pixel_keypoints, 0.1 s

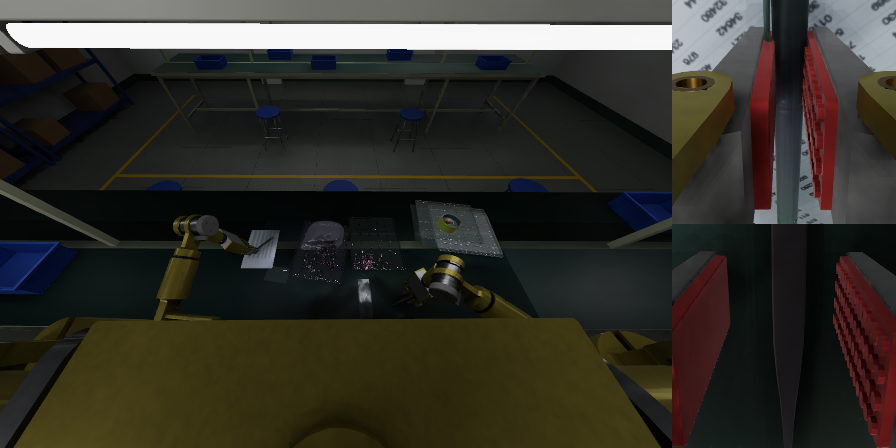R 300 303 784, -1 57 82, 39 76 -52, 31. L -390 125 898, 21 34 92, -75 -55 38, 8. Base. Camera 839, 0 -57 -83

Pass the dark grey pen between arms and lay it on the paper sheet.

R582596508569603502574615511 L402531503418538500420541506 B500500500
